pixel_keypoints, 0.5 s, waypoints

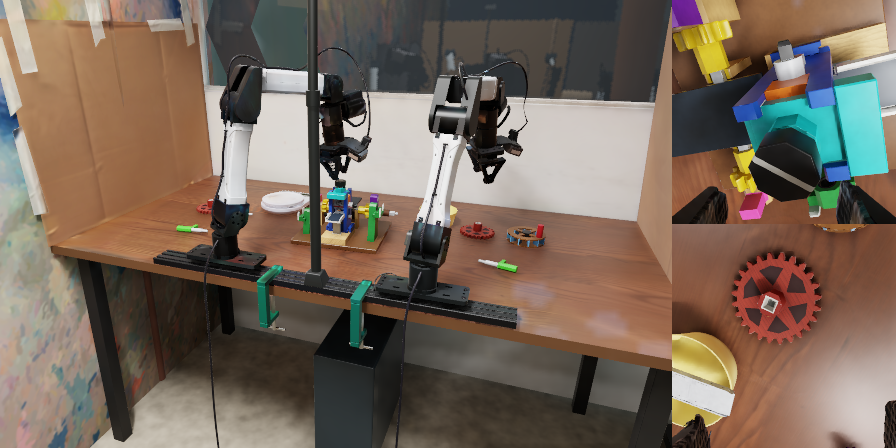R 413 -141 1389, 11 83 54, 14 53 -84, 67. L 8 -144 1401, 13 88 46, -53 45 -72, 48. Camera 575, 0 -93 -36

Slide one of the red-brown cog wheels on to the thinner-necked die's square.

R649365500640414502654436497 L457367539463433536465416546
